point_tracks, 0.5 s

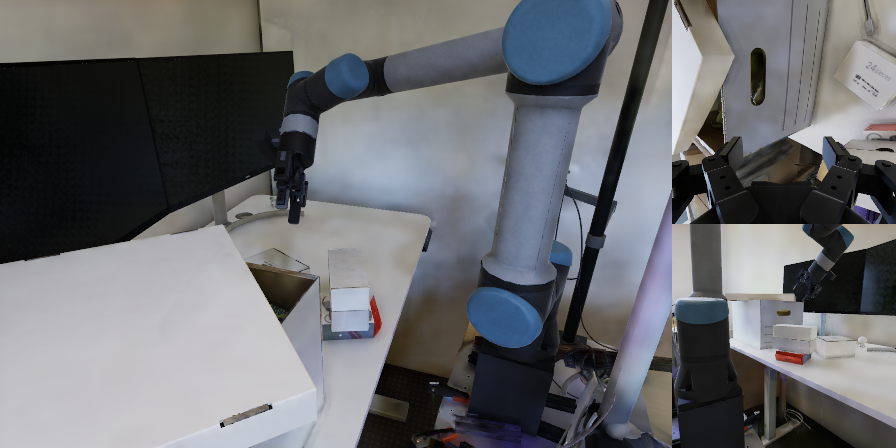R -91 -24 782, -9 94 -33, 18 34 92, 71. Camera 588, 0 -91 -41
0: (295.9, 156.0, 0.822)
1: (280.9, 202.2, 0.740)
2: (294.8, 219.9, 0.824)

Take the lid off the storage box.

0: (232.1, 167.9, 0.821)
1: (234.0, 180.9, 0.704)
2: (240.8, 220.9, 0.759)
